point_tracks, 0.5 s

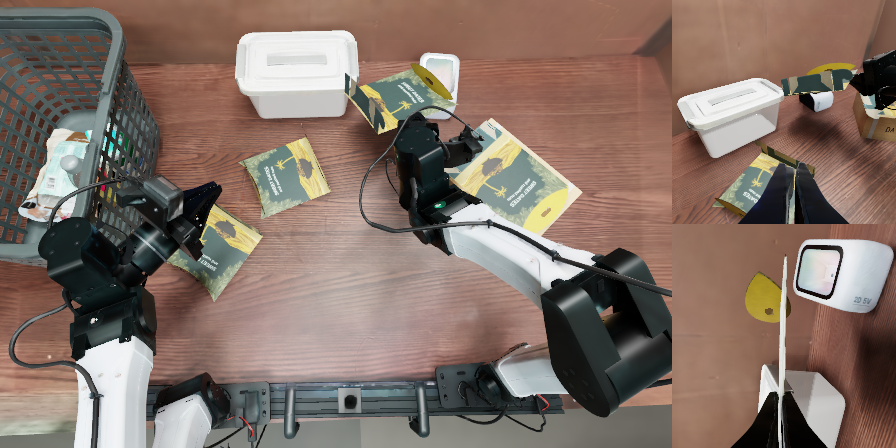R 144 -189 707, 10 -78 61, 12 62 78, 2. L -180 -47 573, 60 -70 39, 80 56 -21, 0. Camera 792, 0 -33 -94
0: (417.8, 165.5, 0.634)
1: (416.3, 114.3, 0.699)
2: (415.8, 124.2, 0.716)
10: (148.2, 251.3, 0.526)
11: (217.7, 195.3, 0.571)
12: (207.6, 187.8, 0.576)

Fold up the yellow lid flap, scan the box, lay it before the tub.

0: (383.4, 192.7, 0.674)
1: (387.7, 143.6, 0.742)
2: (388.2, 151.9, 0.757)
10: (148.3, 251.4, 0.526)
11: (217.7, 195.3, 0.571)
12: (207.6, 187.8, 0.576)
